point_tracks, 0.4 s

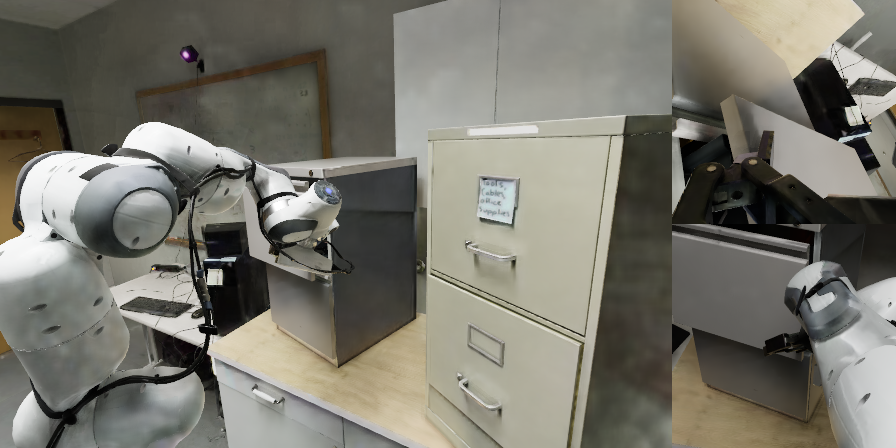R -133 118 1030, -34 55 76, -94 -26 -23, 83. Camera 760, -5 -97 -24
0: (301.8, 243.3, 0.938)
1: (307.7, 267.9, 1.042)
2: (274.1, 259.7, 1.018)

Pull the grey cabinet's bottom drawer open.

0: (306.6, 240.2, 0.948)
1: (312.1, 265.2, 1.051)
2: (278.7, 257.6, 1.026)
